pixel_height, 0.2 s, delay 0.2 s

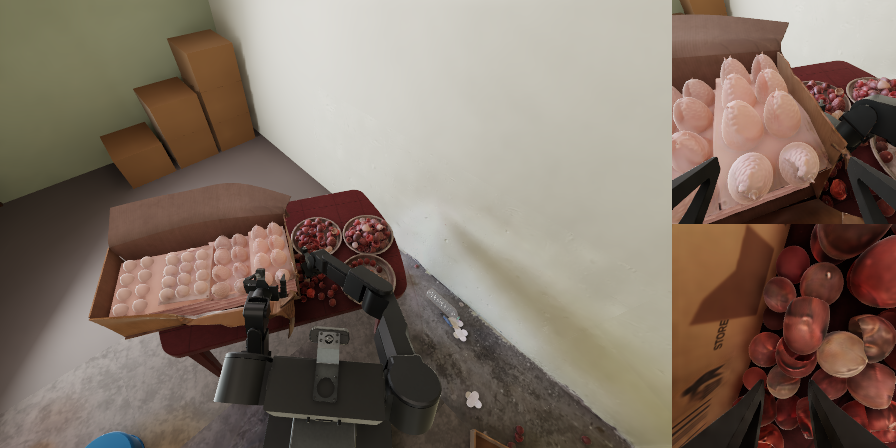R -117 1167 629, -33 94 -1, 79 29 54, 34. L -232 920 493, 5 36 93, 100 -1 -5, 99. Camera 1204, 1 78 63, 100 -1 0

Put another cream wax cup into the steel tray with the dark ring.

R307279021499498498501
